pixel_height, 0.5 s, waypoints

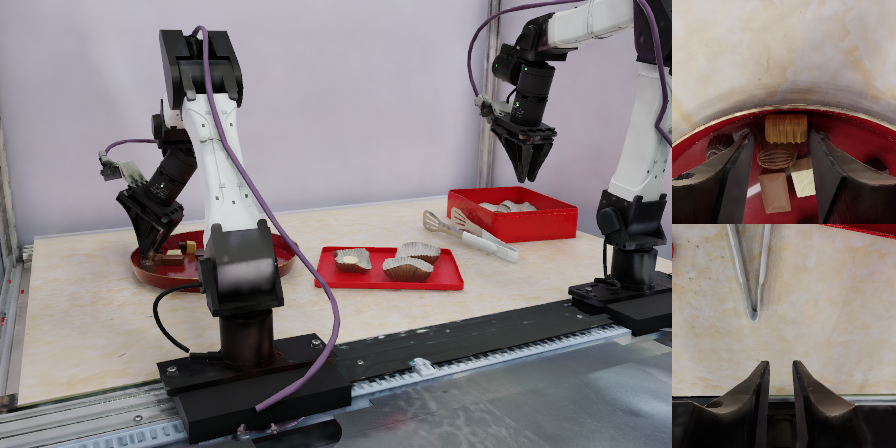R 353 206 1147, -11 97 24, 91 0 40, 17. L -346 332 1094, -59 80 7, 15 2 99, 42. Camera 367, 0 26 97, 100 0 0

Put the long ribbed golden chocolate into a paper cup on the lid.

R524174161501500500499 L147246034501504503501
